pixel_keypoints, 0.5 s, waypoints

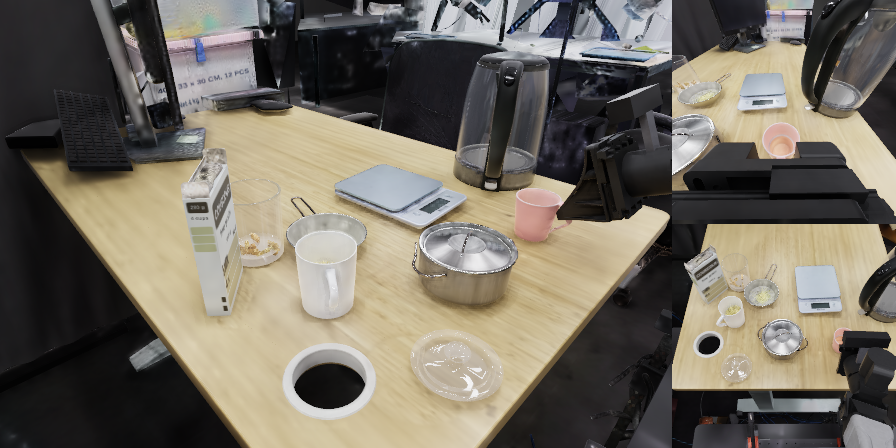R 333 -15 607, -56 6 83, 77 -34 54, 11. Camera 348, -2 -87 -49

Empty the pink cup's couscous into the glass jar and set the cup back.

R828476501725489504731482495
